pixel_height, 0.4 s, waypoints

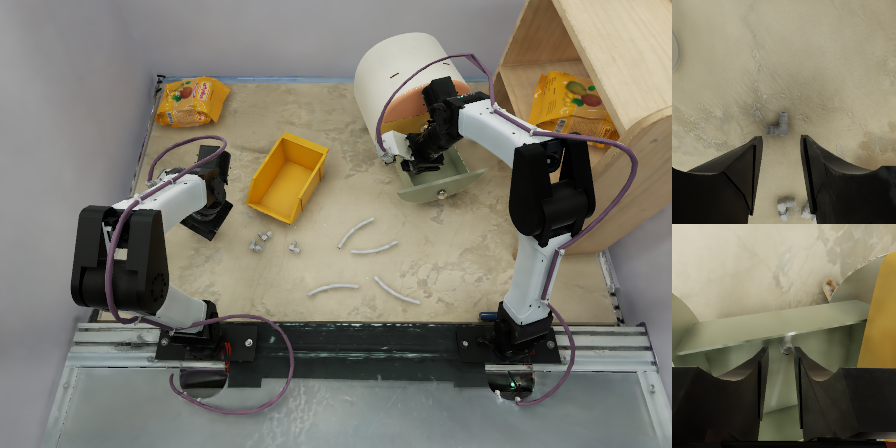R 175 810 570, -44 89 11, -22 -23 95, 25. L -298 844 432, -44 87 22, 41 -3 91, 40. Camera 879, -1 89 46, 100 1 0

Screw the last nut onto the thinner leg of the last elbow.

R413166062503499500500 L210227028500498500501
